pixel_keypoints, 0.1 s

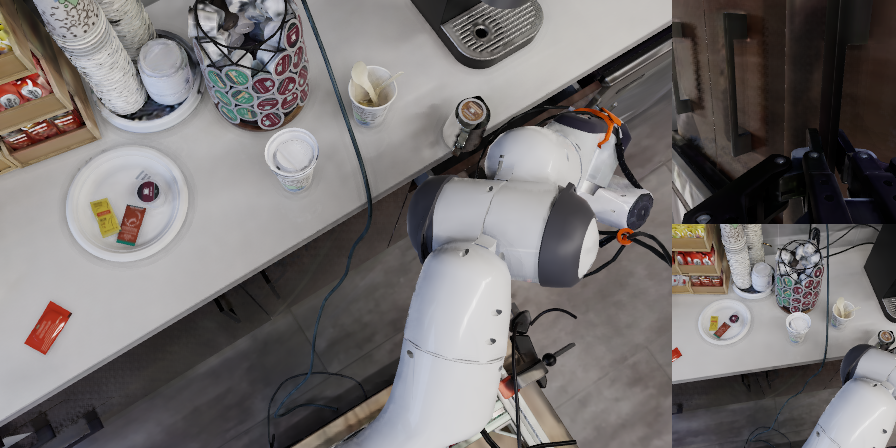R 388 -135 1290, -36 -34 87, -39 -79 -47, 15. Camera 1086, 0 -26 -96

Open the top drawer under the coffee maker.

R734468488698450487695439493
